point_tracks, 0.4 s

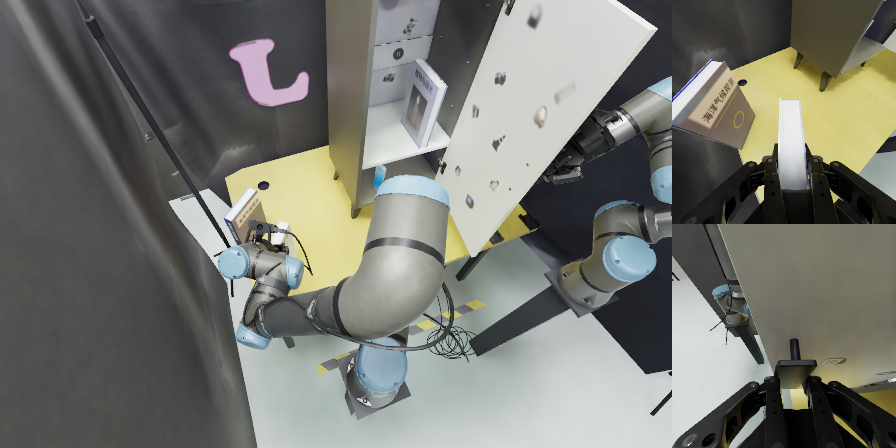R 520 -126 857, -69 49 53, -19 -83 53, 31. L -194 70 1060, 16 -9 98, 97 21 -14, 36. Camera 1173, 0 -54 -84
0: (581.4, 148.5, 0.794)
1: (537.0, 183.8, 0.844)
2: (527.2, 169.3, 0.871)
10: (262.5, 251.6, 0.942)
11: (284.7, 247.2, 1.056)
12: (268.7, 243.5, 1.064)

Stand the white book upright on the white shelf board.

0: (581.4, 148.5, 0.794)
1: (533.9, 179.3, 0.852)
2: (530.0, 173.6, 0.863)
10: (278.3, 232.3, 0.887)
11: (293.1, 228.1, 1.004)
12: (286.8, 227.1, 1.006)
